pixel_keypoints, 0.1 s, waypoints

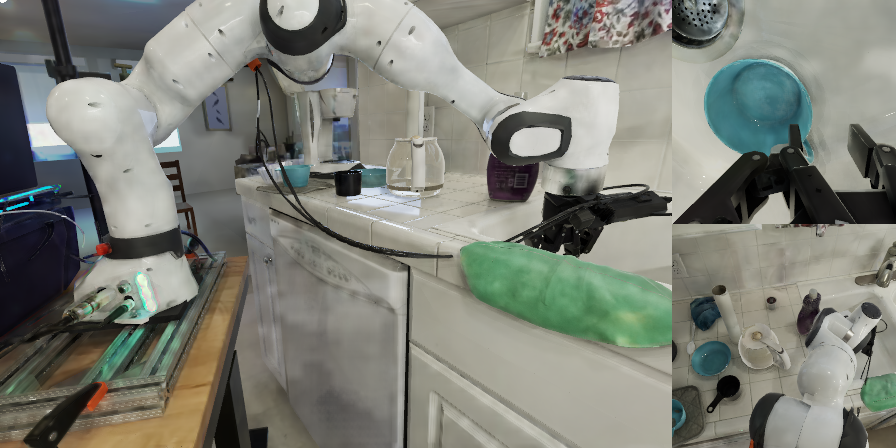R 428 88 636, 15 89 43, -98 18 -3, 35. Camera 375, -4 -96 -28

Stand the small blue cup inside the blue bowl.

R729513520733589517709597517
